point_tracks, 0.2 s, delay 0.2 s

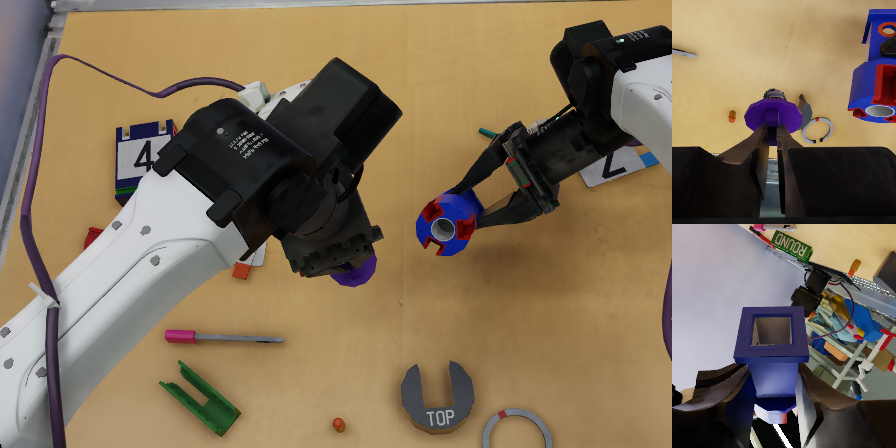R 125 -13 780, -78 47 40, 54 84 5, 31. L 9 27 712, 17 10 98, 92 -36 -13, 9. Camera 854, -10 -43 -90
0: (566.0, 150.3, 0.732)
1: (445.6, 189.7, 0.779)
2: (472.2, 232.1, 0.782)
10: (320.6, 243.4, 0.594)
11: (360.0, 247.7, 0.710)
12: (331.3, 258.7, 0.713)

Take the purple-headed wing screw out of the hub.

0: (566.0, 150.3, 0.732)
1: (449.5, 195.8, 0.779)
2: (468.4, 226.1, 0.781)
10: (288.7, 226.7, 0.721)
11: (315.1, 264.4, 0.833)
12: (298.5, 272.7, 0.831)
